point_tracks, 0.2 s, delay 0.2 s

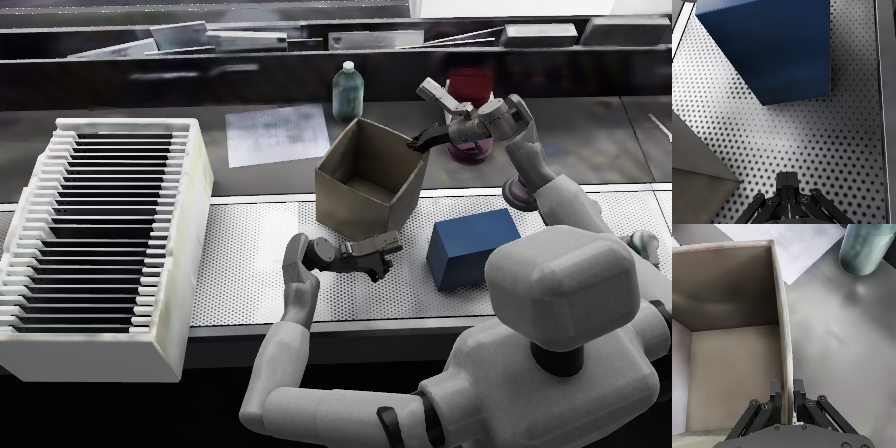R 187 -201 1457, -62 7 78, 55 -67 50, 11. L 127 97 1412, 70 12 71, 23 90 -37, 0. Camera 1333, 0 -55 -84
0: (449.7, 133.1, 1.363)
1: (409.1, 146.3, 1.449)
2: (415.2, 138.8, 1.464)
10: (355.4, 260.9, 1.327)
11: (390.4, 268.6, 1.408)
12: (388.2, 260.9, 1.416)

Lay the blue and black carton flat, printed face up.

0: (449.1, 135.6, 1.367)
1: (406.3, 152.5, 1.446)
2: (417.2, 138.9, 1.475)
